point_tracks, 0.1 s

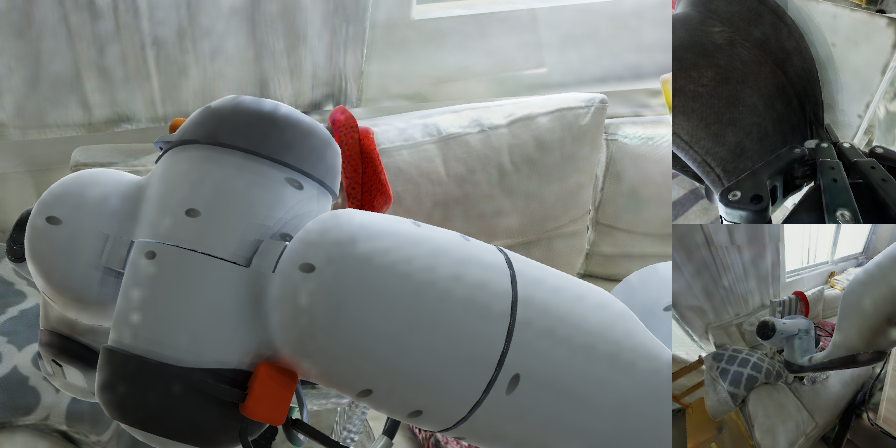R -190 139 1143, 37 38 84, -81 58 10, 4. Camera 1153, 0 -77 -63
0: (149.8, 297.5, 1.041)
1: (205.6, 319.5, 1.142)
2: (192.0, 329.2, 1.144)

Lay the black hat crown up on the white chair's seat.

0: (142.4, 300.1, 1.046)
1: (195.8, 321.9, 1.148)
2: (184.3, 330.3, 1.149)
